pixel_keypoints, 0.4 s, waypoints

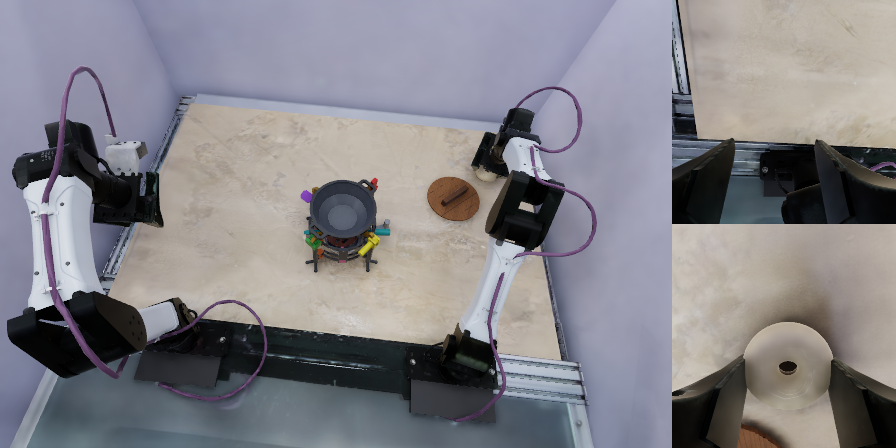R 455 -163 1058, 21 -3 98, 91 37 -18, 59. L -405 -10 739, 2 13 99, 100 0 -2, 66. Camera 864, 2 -47 -88

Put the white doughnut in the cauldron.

R649394354620401370647408378
